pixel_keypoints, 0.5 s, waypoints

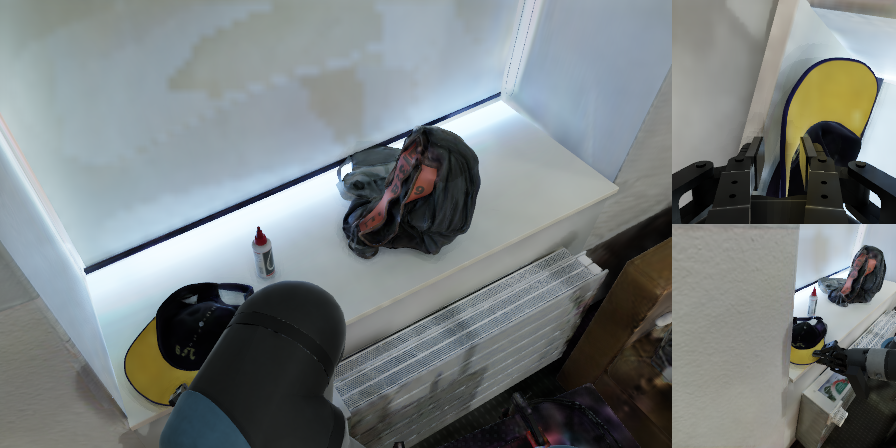R -261 310 951, -46 -22 86, -48 -76 -45, 26. Camera 933, -1 -68 -73

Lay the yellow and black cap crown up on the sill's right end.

R371815501358764495350754507
